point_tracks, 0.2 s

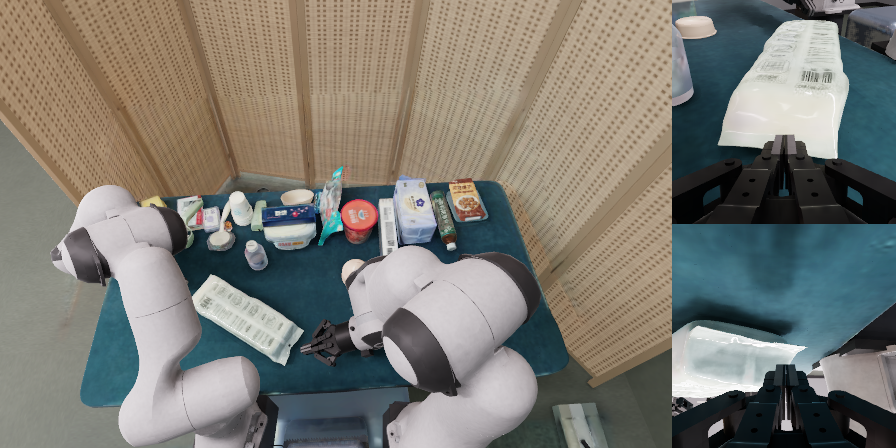R -76 341 1046, -84 38 38, 14 83 -53, 1. L -471 174 1168, 86 50 14, -37 77 -51, 1. Camera 1136, 0 -54 -84
0: (345.5, 337.2, 1.000)
1: (307.6, 345.1, 1.051)
2: (308.4, 353.0, 1.040)
10: (144.8, 262.1, 1.151)
11: (179.2, 284.1, 1.162)
12: (183.2, 278.2, 1.173)

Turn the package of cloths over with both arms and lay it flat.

0: (344.6, 337.9, 1.009)
1: (306.9, 345.4, 1.060)
2: (307.5, 352.8, 1.049)
10: (146.0, 263.0, 1.160)
11: (180.6, 284.1, 1.170)
12: (184.3, 278.4, 1.180)
